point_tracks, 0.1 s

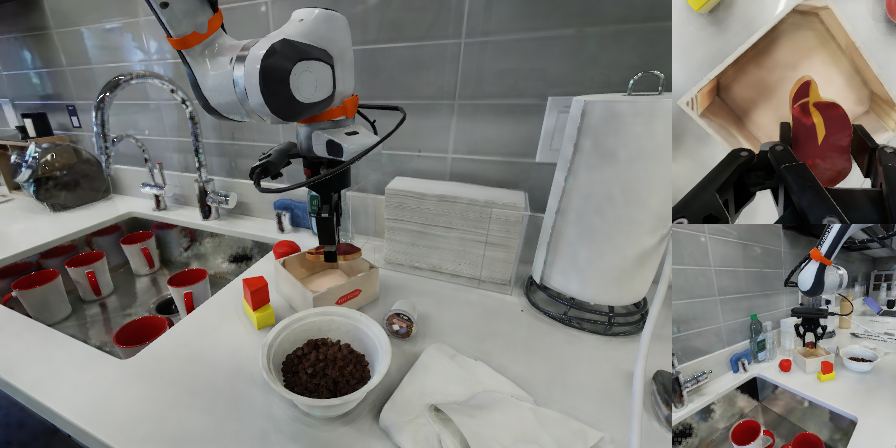R -6 43 572, 4 91 42, 9 -42 90, 46. Camera 353, -3 -92 -40
0: (328.6, 182.0, 0.522)
1: (330.2, 258.9, 0.543)
2: (334.1, 240.2, 0.602)

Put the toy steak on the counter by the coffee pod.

0: (323.7, 177.9, 0.513)
1: (326.3, 250.6, 0.549)
2: (328.1, 243.4, 0.573)
